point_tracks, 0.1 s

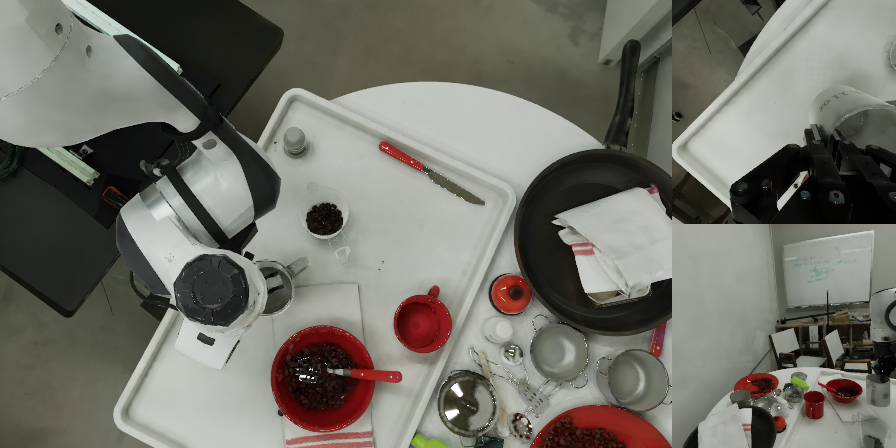R -137 107 957, -6 14 99, 94 -34 11, 7. Camera 1120, 0 -18 -98
0: (234.8, 294.6, 0.839)
1: (233.5, 300.7, 0.956)
2: (251.1, 294.3, 0.959)

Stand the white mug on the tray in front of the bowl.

0: (207.3, 307.4, 0.835)
1: (215.8, 314.0, 0.953)
2: (229.1, 309.3, 0.954)
